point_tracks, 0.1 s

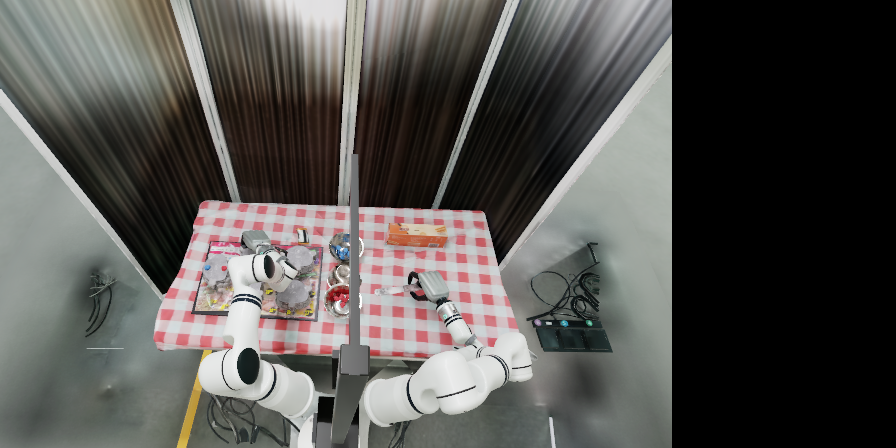R 258 223 1396, -75 26 61, -19 -96 19, 24, tips -22 100 110, -39 121 136, -35 88 77, -47 85 61, -66 89 51. L -283 107 1472, -2 56 83, -36 -77 52, 97, tips 9 74 136, 22 157 141, 29 86 94, 42 85 73, 60 88 60. Camera 1352, 2 -56 -83
0: (441.9, 282.2, 1.323)
1: (411.8, 294.5, 1.392)
2: (409.0, 282.0, 1.400)
3: (-0.022, 0.100, 0.110)
4: (-0.039, 0.121, 0.136)
5: (-0.035, 0.088, 0.077)
6: (-0.047, 0.085, 0.061)
7: (-0.066, 0.089, 0.051)
10: (253.7, 235.7, 1.372)
11: (254.5, 240.7, 1.502)
12: (262.8, 266.6, 1.441)
13: (0.009, 0.074, 0.136)
14: (0.022, 0.157, 0.141)
15: (0.029, 0.086, 0.094)
16: (0.042, 0.085, 0.073)
17: (0.060, 0.088, 0.060)

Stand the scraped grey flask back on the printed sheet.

0: (441.9, 282.2, 1.323)
1: (411.1, 291.1, 1.394)
2: (409.8, 285.4, 1.398)
3: (-0.022, 0.099, 0.110)
4: (-0.039, 0.120, 0.136)
10: (252.5, 231.4, 1.352)
11: (253.3, 236.1, 1.483)
12: (262.2, 263.6, 1.420)
